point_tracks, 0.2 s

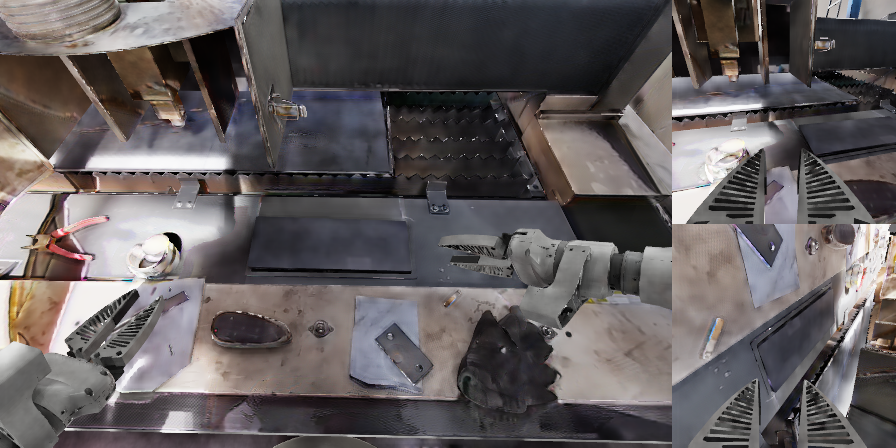R 225 53 619, -64 -5 77, -58 -63 -52, 49. L -311 127 521, 23 -54 81, 97 19 -14, 39. Camera 616, 0 -59 -81
0: (520.3, 260.2, 0.527)
1: (459.7, 261.9, 0.637)
2: (445.8, 240.8, 0.601)
10: (78.9, 369.2, 0.424)
11: (160.0, 306.5, 0.517)
12: (127.8, 298.3, 0.526)

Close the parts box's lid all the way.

0: (520.0, 261.1, 0.527)
1: (459.4, 263.1, 0.636)
2: (445.4, 242.2, 0.601)
10: (79.1, 369.1, 0.424)
11: (160.3, 306.5, 0.517)
12: (127.8, 298.2, 0.526)
